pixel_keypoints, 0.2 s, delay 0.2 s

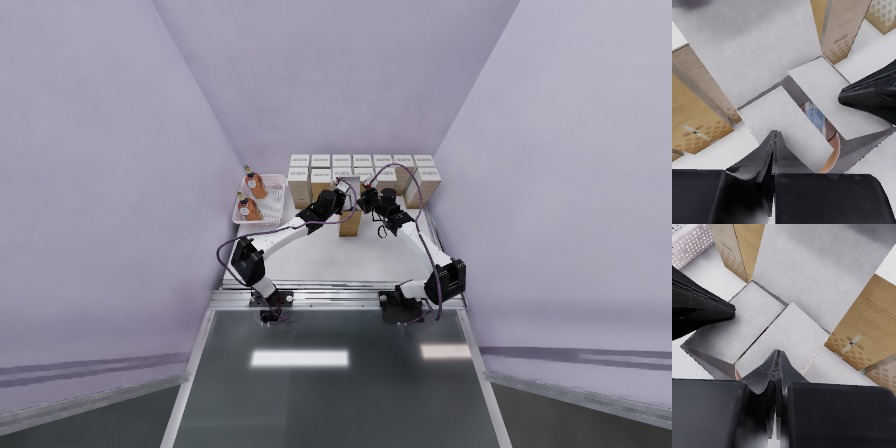R 102 -106 868, -61 -47 63, 77 -54 35, 0. L 30 -105 876, 50 -52 69, 84 48 -25, 0. Camera 956, 1 -53 -85

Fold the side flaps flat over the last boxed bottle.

R537489535518472532521469531 L497490525511472520507469520
